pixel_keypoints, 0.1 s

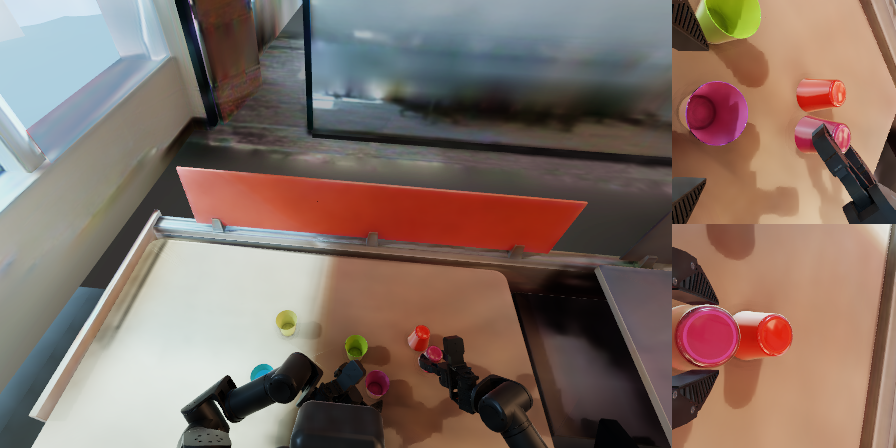R 323 440 1159, -13 3 99, 99 -11 13, 63. L 104 491 1063, 55 20 81, 57 62 -53, 108. Camera 1241, 3 -66 -75

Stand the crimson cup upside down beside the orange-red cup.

R612717507586699507605694505 L516749510547764512523715507
